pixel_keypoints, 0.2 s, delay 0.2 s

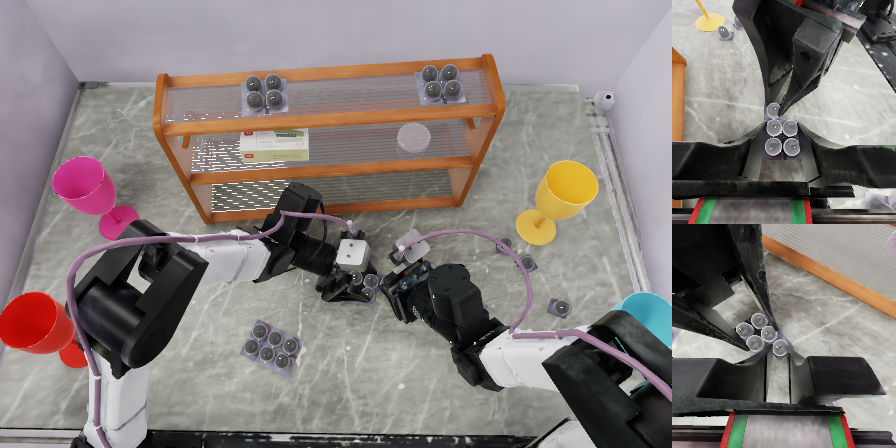R 95 104 871, -55 -40 73, 78 -55 28, 23. L 56 105 868, 91 36 21, -23 86 -45, 50. Camera 852, -1 -44 -90

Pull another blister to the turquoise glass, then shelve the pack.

R614648487557602490573584488 L469552497529613498536562495
